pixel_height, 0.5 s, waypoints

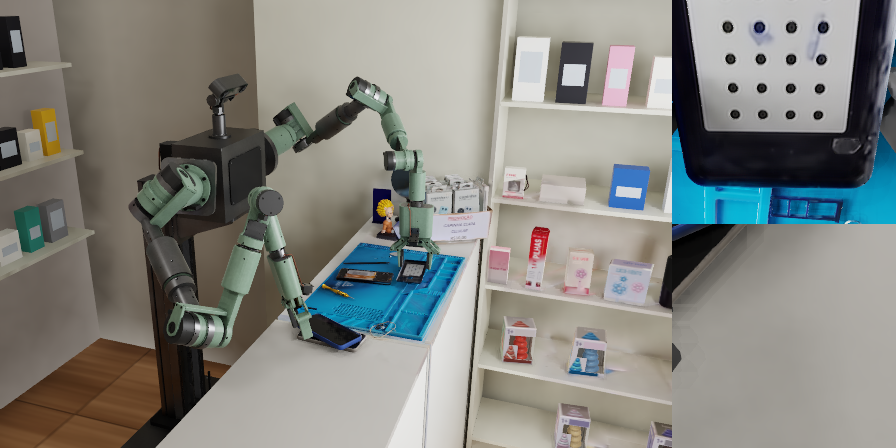R -78 757 1333, 27 96 -11, 32 -20 -93, 75. L 237 783 1774, 1 100 -1, -96 2 26, 72. Camera 804, 0 34 94, 100 0 0

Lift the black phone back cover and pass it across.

R303332047 L415260041500500500495
